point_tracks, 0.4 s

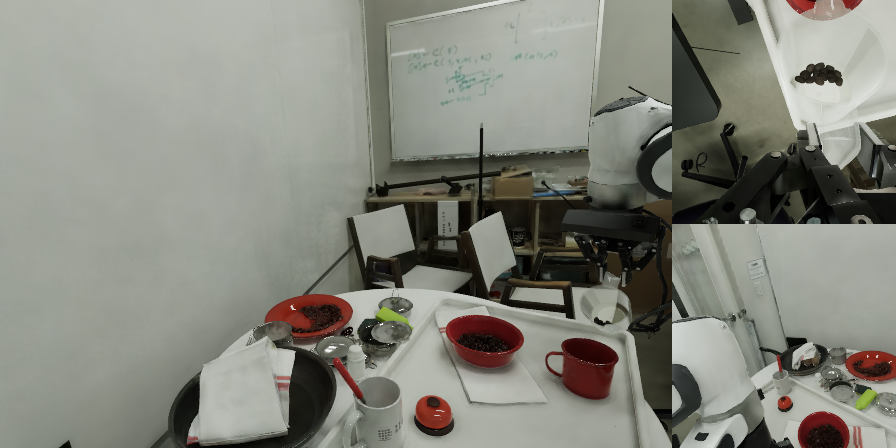R 555 106 719, 26 89 37, -63 -13 77, 27. Camera 527, -8 -97 -24
0: (615.5, 223.5, 0.675)
1: (628.5, 280.1, 0.701)
2: (599.9, 274.3, 0.737)

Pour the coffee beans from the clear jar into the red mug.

0: (615.3, 219.3, 0.677)
1: (619.8, 274.0, 0.715)
2: (607.7, 271.6, 0.730)
